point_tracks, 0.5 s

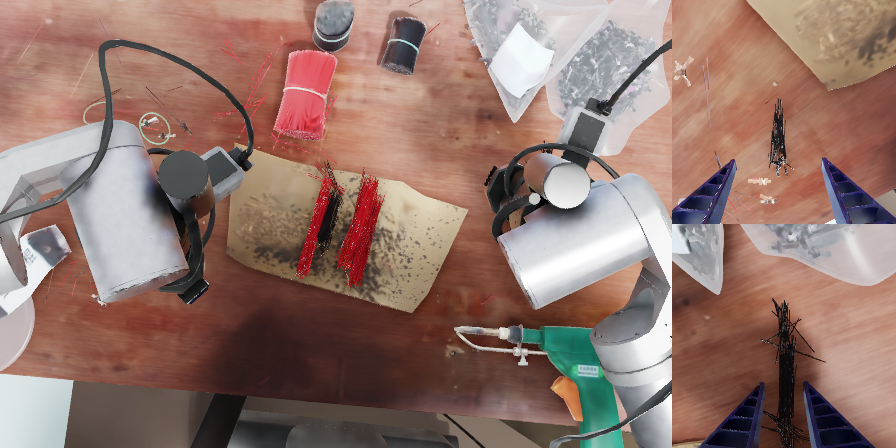R 225 -32 869, 11 -22 97, 91 41 -1, 33. L -188 31 820, -7 13 99, 68 74 -5, 71. Camera 867, 3 -10 -99
0: (546.6, 218.7, 0.753)
1: (509.0, 186.8, 0.870)
2: (550.7, 205.7, 0.869)
10: (143.6, 241.3, 0.702)
11: (191.3, 283.3, 0.818)
12: (136.3, 222.3, 0.822)

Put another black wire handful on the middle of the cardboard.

0: (549.9, 219.4, 0.741)
1: (524.1, 193.2, 0.857)
2: (540.1, 200.4, 0.857)
10: (143.9, 241.1, 0.701)
11: (179.8, 270.4, 0.819)
12: (148.1, 235.2, 0.821)
